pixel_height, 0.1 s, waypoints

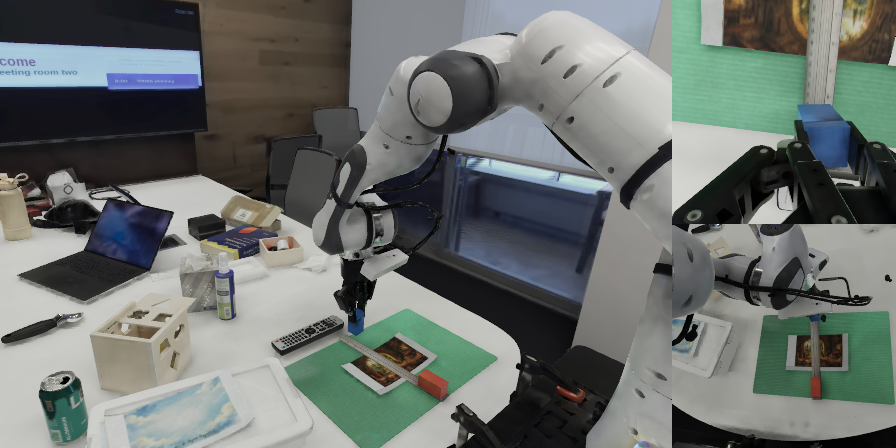R 66 578 923, 6 100 -3, -69 2 -73, 30. Camera 662, 1 34 94, 100 -2 0

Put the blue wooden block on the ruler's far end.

R352319074498504501470
